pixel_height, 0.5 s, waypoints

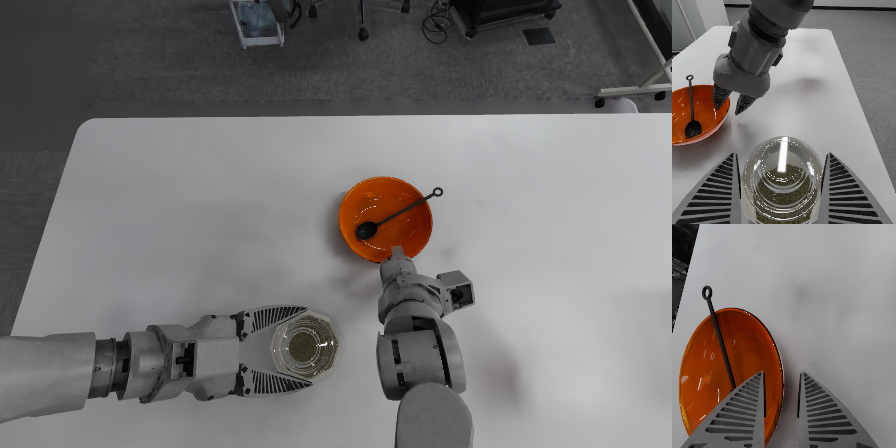R 130 651 154, 12 84 52, 21 49 -84, 39. L -56 538 -9, 74 67 7, 9 1 -100, 99. Camera 705, 0 94 34, 100 0 0

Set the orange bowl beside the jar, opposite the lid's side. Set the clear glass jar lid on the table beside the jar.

R399260055500499499461 L302347169500500500463
